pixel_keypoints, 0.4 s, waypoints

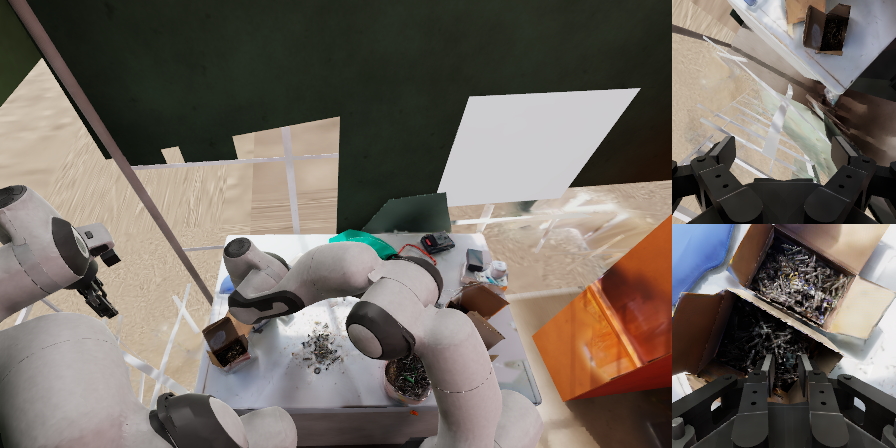R -250 267 1142, -1 64 77, 97 19 -15, 23. L -515 168 795, -2 64 77, 66 59 -47, 85. Camera 1120, 2 -63 -77

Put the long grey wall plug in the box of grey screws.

R414575451412603456429608454 L242570500
